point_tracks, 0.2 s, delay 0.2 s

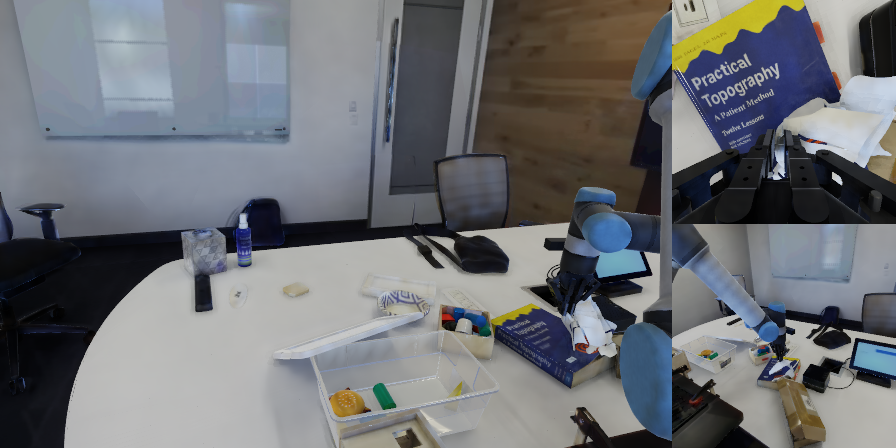R 574 208 1033, -4 94 34, 100 1 8, 9. Camera 661, 4 -94 -34
0: (578.0, 263.8, 0.992)
1: (561.0, 307.5, 1.032)
2: (572.1, 307.4, 1.035)

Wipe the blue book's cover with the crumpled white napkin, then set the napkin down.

0: (578.7, 256.9, 0.978)
1: (563.3, 301.4, 1.018)
2: (571.0, 301.4, 1.020)
